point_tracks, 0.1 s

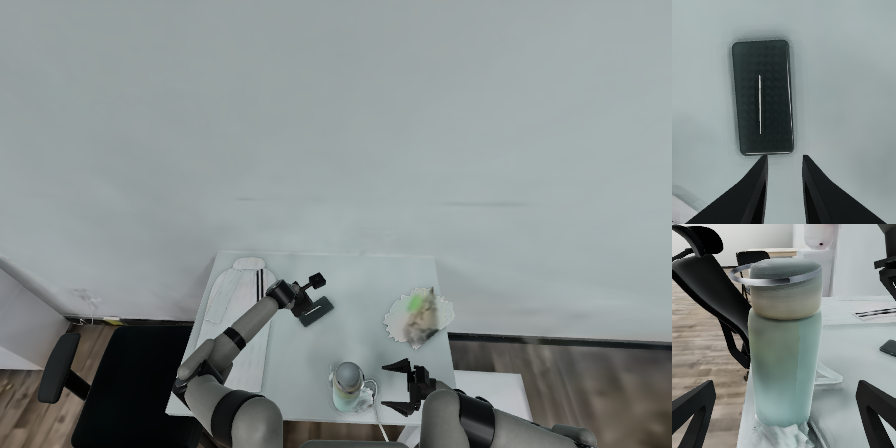R 137 445 970, -99 -4 11, 11 -74 66, 89. L -98 276 1174, 32 47 82, 54 62 -57, 21. Camera 1180, -3 -66 -75
0: (430.0, 389.1, 0.956)
1: (385.4, 406.5, 0.934)
2: (385.8, 365.1, 1.006)
10: (291.6, 295.5, 1.075)
11: (309.7, 311.2, 1.162)
12: (303.7, 302.0, 1.185)

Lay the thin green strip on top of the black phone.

0: (430.0, 389.1, 0.956)
1: (385.4, 406.6, 0.934)
2: (385.8, 364.9, 1.006)
10: (291.3, 295.7, 1.074)
11: (309.3, 311.3, 1.162)
12: (302.9, 301.8, 1.185)
